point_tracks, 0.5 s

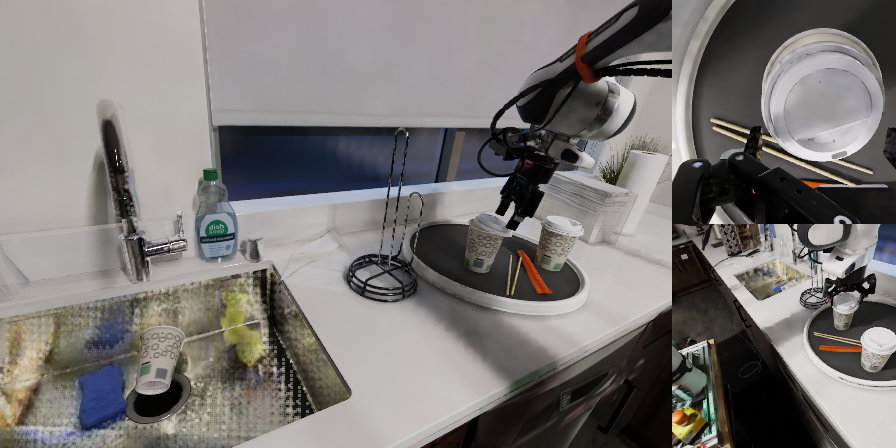R 397 -3 770, -28 86 41, 18 -38 91, 85. Camera 421, 7 -92 -40
0: (530.9, 175.6, 0.720)
1: (510.8, 231.4, 0.722)
2: (497.9, 214.8, 0.818)

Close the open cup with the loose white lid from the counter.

0: (520.4, 172.7, 0.722)
1: (501.8, 228.8, 0.726)
2: (490.5, 212.7, 0.819)
